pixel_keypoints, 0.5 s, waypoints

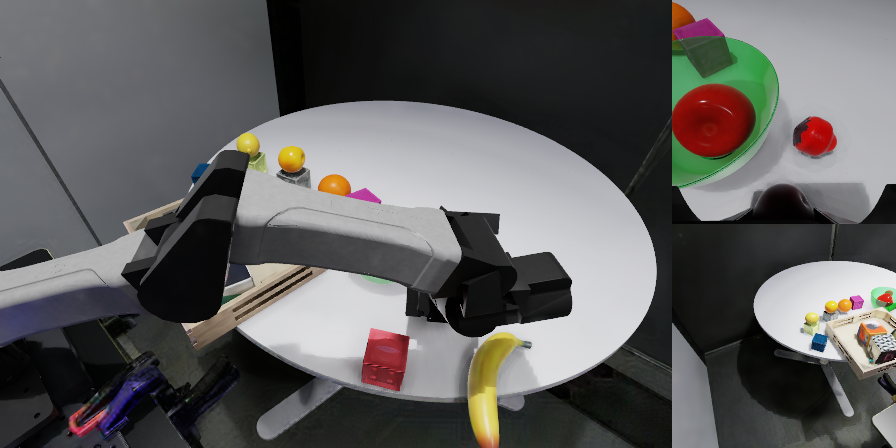R 151 120 553, 7 -6 100, 100 5 -7, 49. Camera 484, 0 -76 -65

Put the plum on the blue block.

R620649410580606432624612426
